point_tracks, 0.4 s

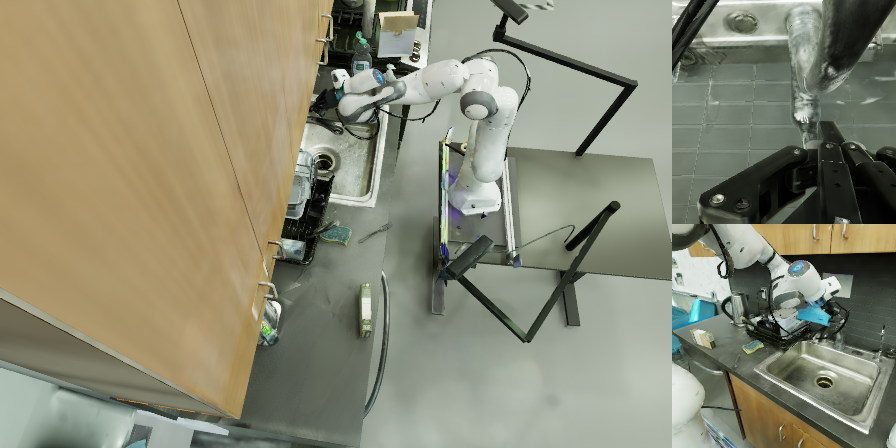R -98 -447 1896, -72 16 68, -22 87 -44, 0. Camera 1856, 1 -45 -89
0: (332.8, 98.9, 1.815)
1: (311.5, 107.2, 1.901)
2: (310.2, 111.2, 1.892)

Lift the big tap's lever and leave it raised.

0: (319.5, 93.7, 1.807)
1: (298.7, 102.5, 1.893)
2: (297.4, 106.5, 1.884)
